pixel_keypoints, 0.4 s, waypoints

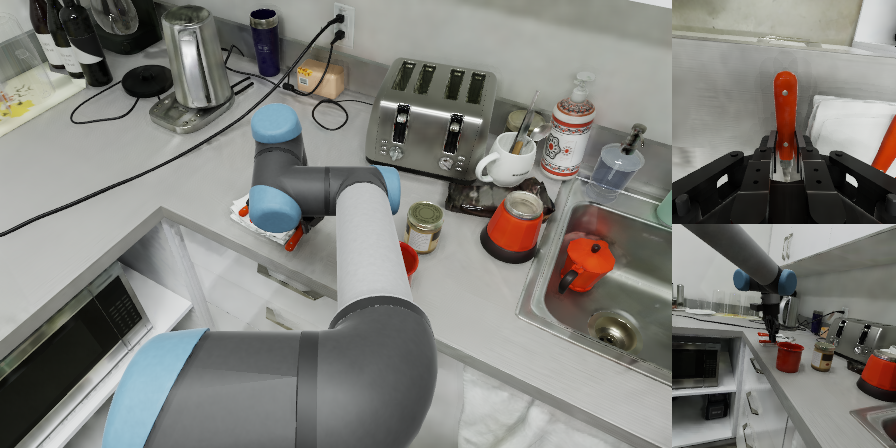R -71 0 960, 8 54 84, -91 -31 28, 14. Camera 754, 1 -68 -73

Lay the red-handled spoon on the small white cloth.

R433406511450464511442459508
